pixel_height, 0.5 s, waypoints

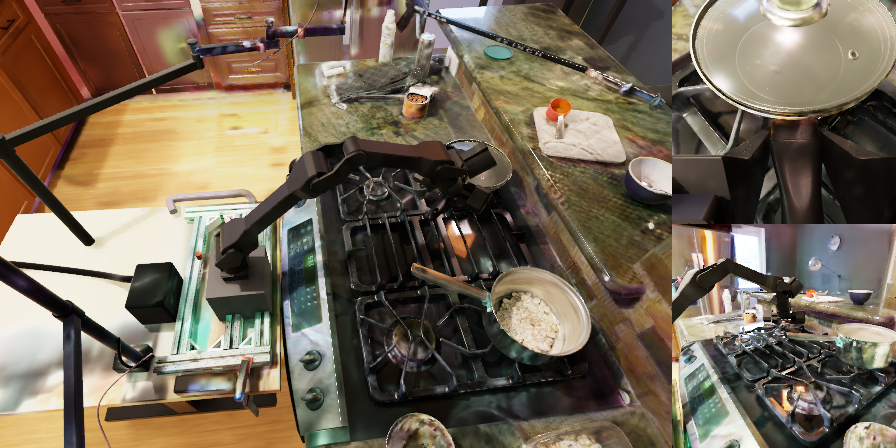R 309 726 660, 39 78 49, 78 0 -62, 36. Camera 1019, 0 80 60, 100 0 0

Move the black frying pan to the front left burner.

R454185321501500499464
